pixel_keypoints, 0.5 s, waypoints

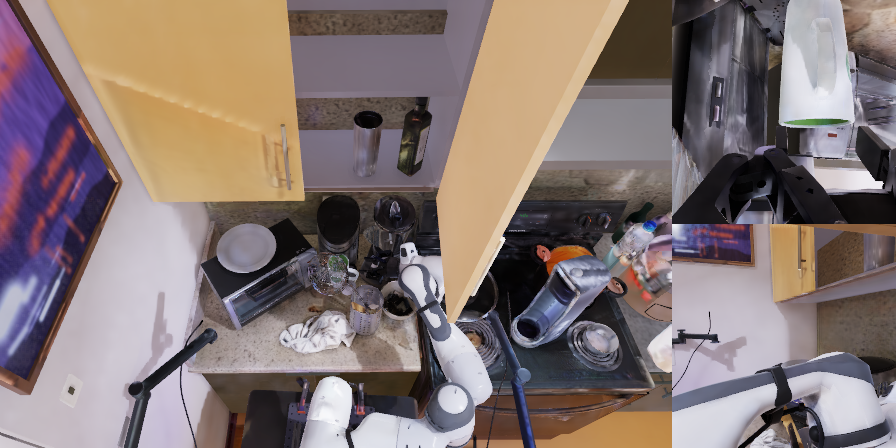R 107 154 1560, -79 2 62, -40 75 -53, 50. Camera 1528, 0 -61 -79

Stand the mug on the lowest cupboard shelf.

R555567537529556529524581523
